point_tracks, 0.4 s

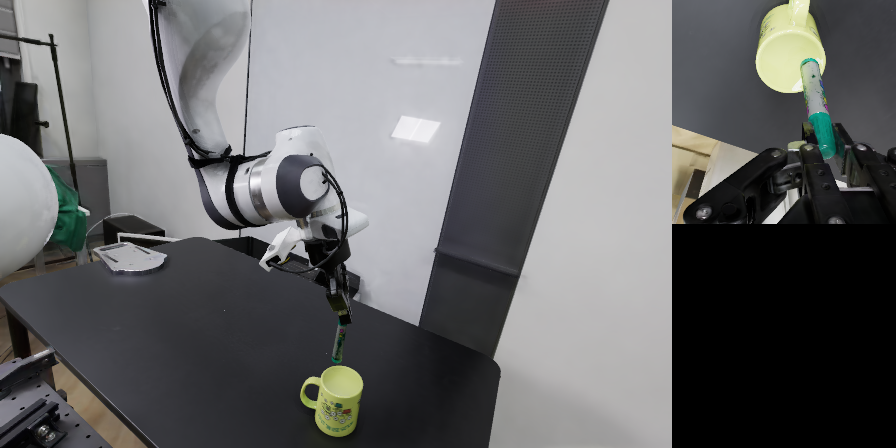R 18 171 620, 23 94 26, 5 -28 96, 17. Camera 573, 13 -95 -29
0: (330.7, 256.8, 0.588)
1: (345.1, 320.1, 0.602)
2: (345.6, 309.4, 0.638)

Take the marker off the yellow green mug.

0: (319.2, 235.5, 0.653)
1: (332.7, 290.9, 0.676)
2: (333.2, 286.4, 0.695)
